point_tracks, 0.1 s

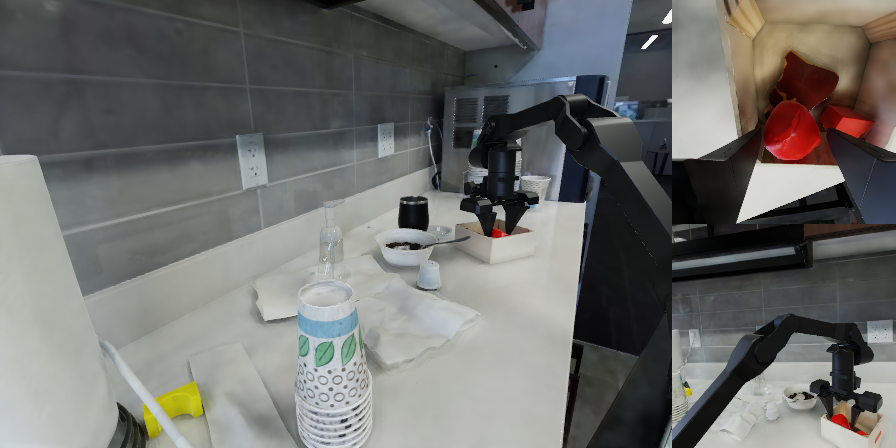R 390 19 816, 7 97 24, 93 -15 33, 59. Camera 342, -5 -95 -29
0: (501.2, 182.0, 0.787)
1: (485.6, 234.5, 0.803)
2: (511.2, 229.4, 0.829)

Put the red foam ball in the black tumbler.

0: (501.0, 183.9, 0.789)
1: (485.2, 236.3, 0.804)
2: (511.2, 231.1, 0.831)
